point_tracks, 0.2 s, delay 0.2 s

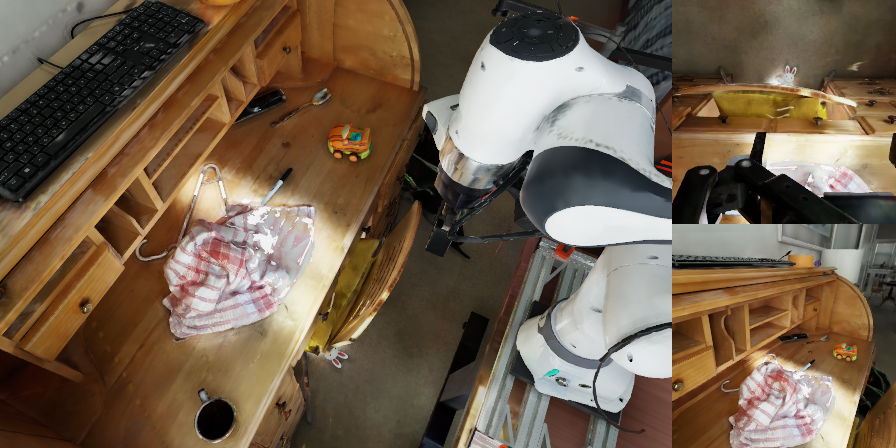R 162 6 676, -2 49 87, -41 79 -45, 88. Camera 1113, 0 -52 -86
0: (463.7, 183.0, 0.571)
1: (452.7, 200.4, 0.700)
2: (430.9, 256.9, 0.651)

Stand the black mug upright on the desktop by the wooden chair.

0: (370.8, 191.6, 0.561)
1: (384.6, 226.0, 0.682)
2: (343.6, 273.2, 0.625)
